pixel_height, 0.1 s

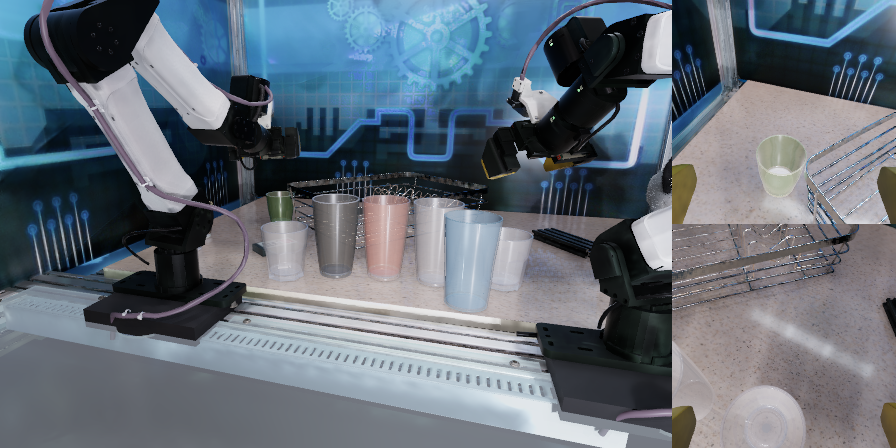R 300 96 679, -12 64 76, 97 -8 22, 93. L -150 86 942, 4 22 98, 100 -7 -3, 93. Camera 294, 0 27 96, 100 0 0

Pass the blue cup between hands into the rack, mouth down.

R518171200488489497500
